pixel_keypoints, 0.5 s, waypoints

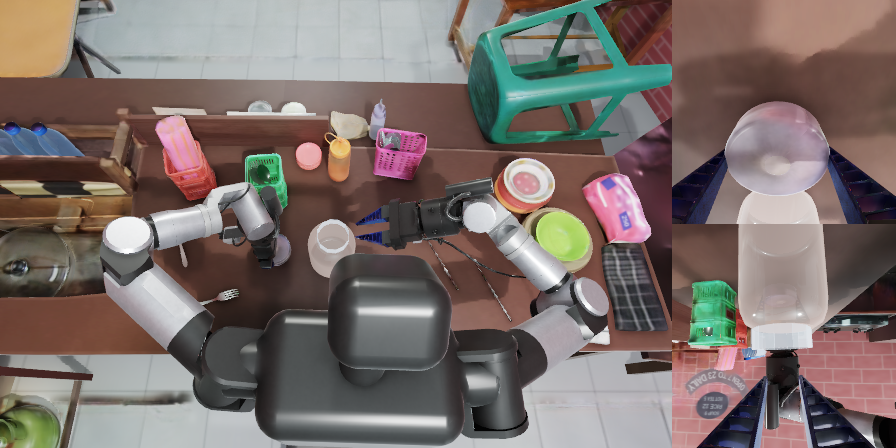R 59 16 980, -87 17 47, -2 93 -37, 33. L -179 71 1149, 0 36 93, 5 -93 36, 89. Camera 1144, 1 -37 -93

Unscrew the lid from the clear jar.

R570498500524497499524523502 L431519510439516506437562512
